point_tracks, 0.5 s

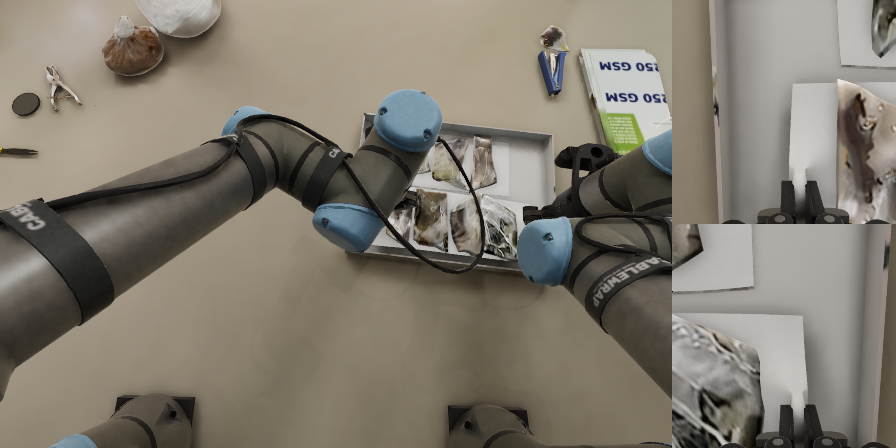R 397 10 664, 0 28 96, 99 12 -4, 9. L 83 -31 677, 1 27 96, 99 12 -5, 9. Camera 695, -1 -28 -96
0: (577.4, 210.0, 0.548)
1: (528.3, 228.3, 0.664)
2: (543.1, 230.1, 0.663)
10: (384.6, 186.2, 0.562)
11: (384.1, 209.7, 0.676)
12: (369.8, 208.0, 0.678)

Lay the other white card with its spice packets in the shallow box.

0: (573.8, 212.2, 0.558)
1: (528.4, 230.0, 0.674)
2: (538.5, 231.3, 0.673)
10: (383.7, 189.1, 0.572)
11: (381.0, 211.7, 0.687)
12: (371.3, 210.6, 0.688)
